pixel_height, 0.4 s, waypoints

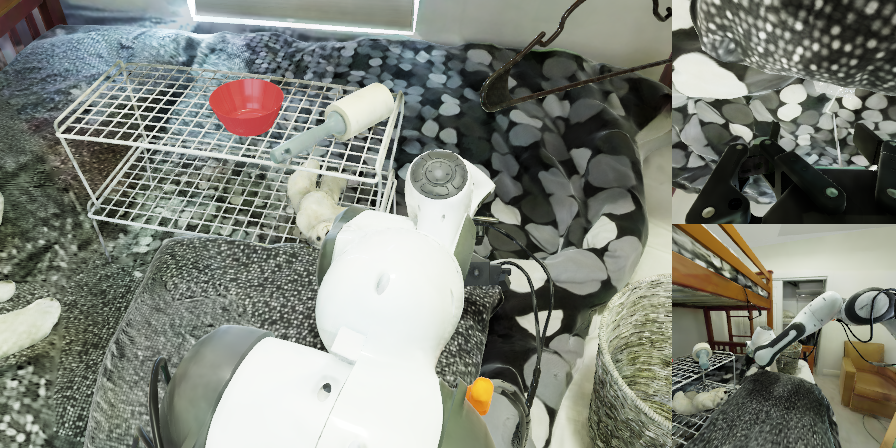R 174 744 678, 16 87 46, -99 13 11, 75. Camera 900, -1 71 70, 100 1 0

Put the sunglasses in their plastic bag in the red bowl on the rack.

R429256118474495509499
